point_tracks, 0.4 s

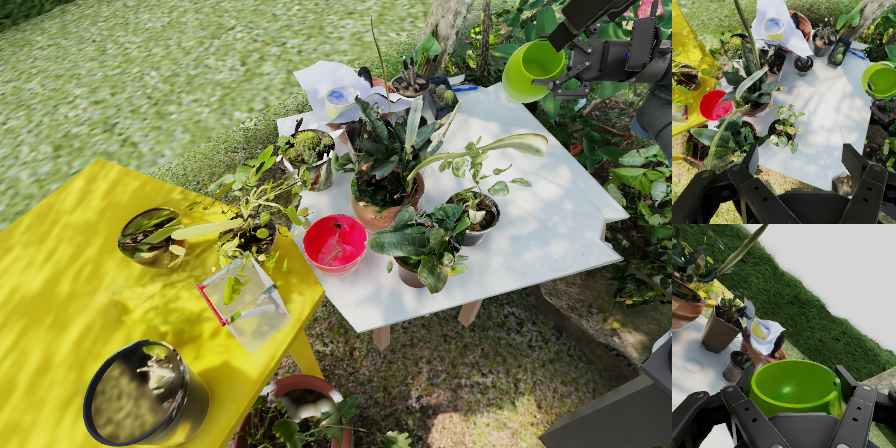R 407 -335 757, -96 -14 25, 12 -99 -8, 83. L 279 -220 423, -16 23 96, 83 -49 26, 88. Camera 659, -11 -60 -79
0: (603.0, 61.1, 0.726)
1: (531.8, 85.3, 0.761)
2: (540.1, 33.4, 0.753)
10: (694.6, -76.0, 0.308)
11: (610.8, 13.9, 0.437)
12: (548.3, 48.1, 0.409)

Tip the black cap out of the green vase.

0: (603.6, 60.4, 0.725)
1: (533.3, 77.2, 0.757)
2: (539.5, 39.3, 0.751)
